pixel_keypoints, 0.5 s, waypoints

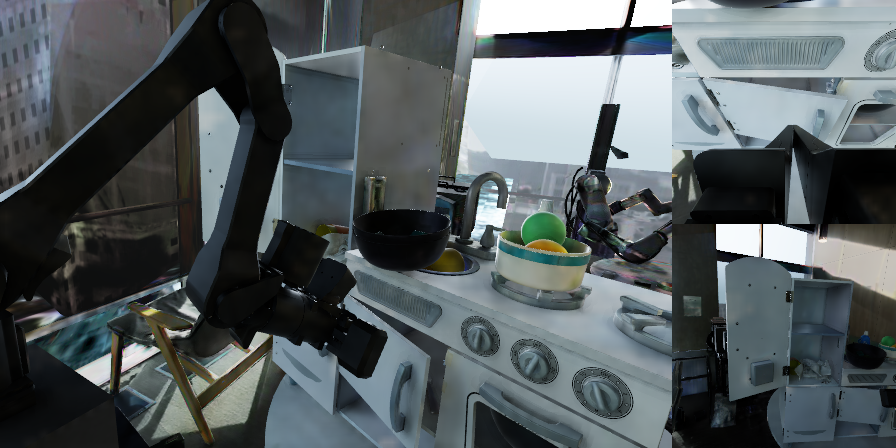R 27 165 555, 61 37 70, 68 22 -70, 0. Camera 674, 6 -97 -24

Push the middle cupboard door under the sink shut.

R486666572530672560539681562
